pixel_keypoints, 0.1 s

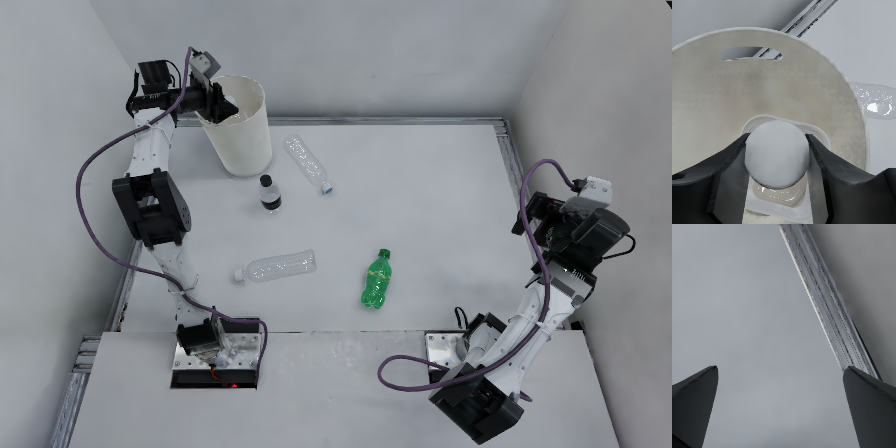R 447 -12 796, 26 -58 77, 95 29 -10, 88. L -277 -314 964, 70 -38 60, 66 66 -35, 38. Camera 956, 0 -48 -88

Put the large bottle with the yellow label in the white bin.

R717546500 L355338516399329521396322508
